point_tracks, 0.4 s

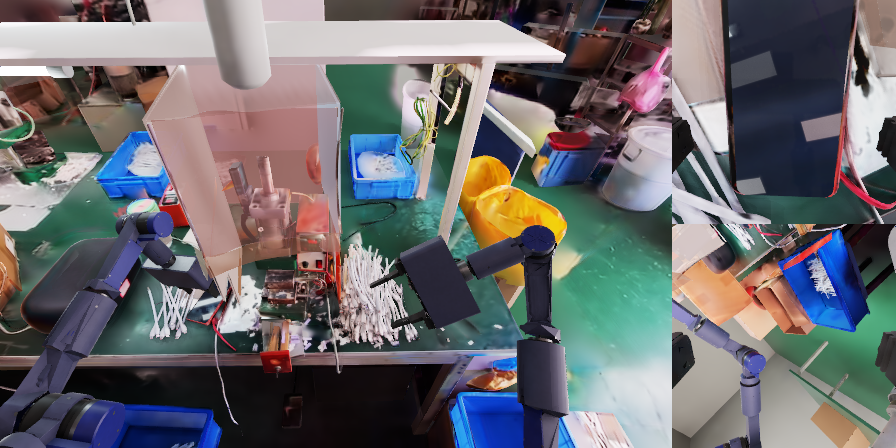R 98 153 614, -86 44 25, 47 88 6, 81. L -370 186 882, 23 64 73, 94 4 -33, 82. Base. Camera 793, 0 -74 -67
0: (446.4, 278.8, 0.584)
1: (375.0, 281.0, 0.611)
2: (399.3, 326.5, 0.617)
10: (175.6, 268.2, 0.794)
11: (216.8, 293.7, 0.865)
12: (187.0, 289.7, 0.898)
base: (0.000, 0.000, 0.000)

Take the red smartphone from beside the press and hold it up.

0: (446.4, 278.9, 0.584)
1: (374.9, 280.8, 0.611)
2: (399.4, 326.8, 0.617)
10: (178.5, 268.9, 0.802)
11: (218.4, 295.5, 0.870)
12: (189.2, 290.7, 0.905)
